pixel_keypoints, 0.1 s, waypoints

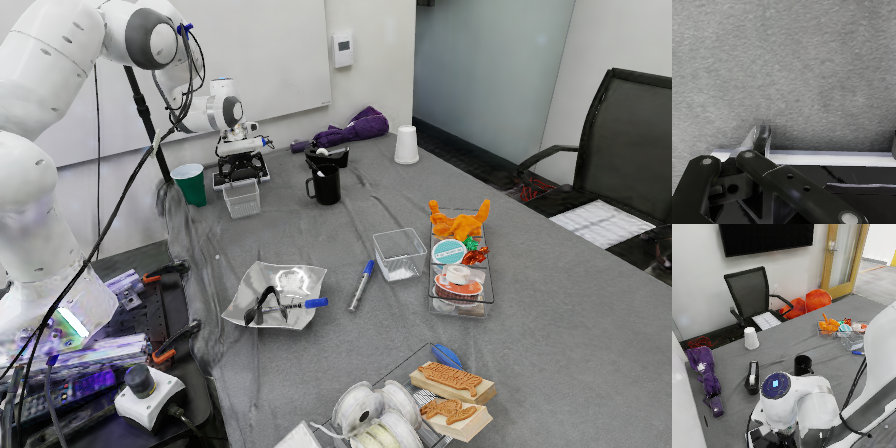R -305 -130 1331, 10 86 50, -96 21 -18, 84. Camera 635, -7 -82 -57

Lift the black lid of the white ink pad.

R403383526425426533395437527
